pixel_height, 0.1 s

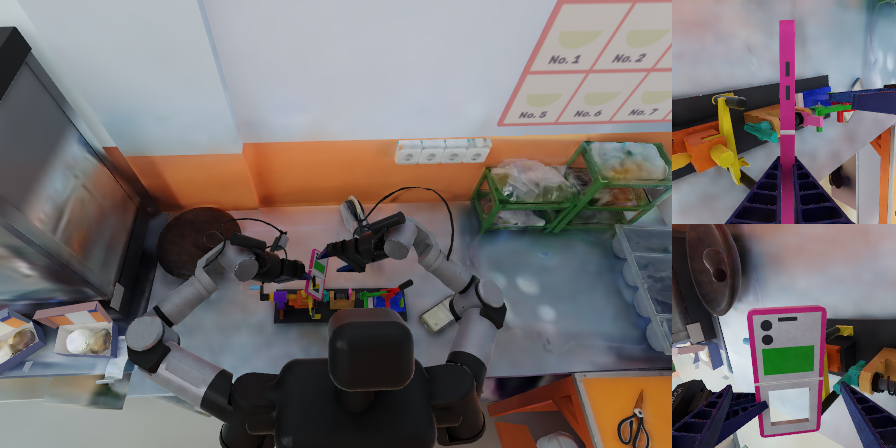R -13 1087 527, -70 70 13, 69 71 -11, 88. L -78 1099 485, 63 75 20, 77 -63 -10, 10. Camera 1320, 1 85 53, 100 -1 0

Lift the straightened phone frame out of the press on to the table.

R328264231501499500501 L306274222499500489490
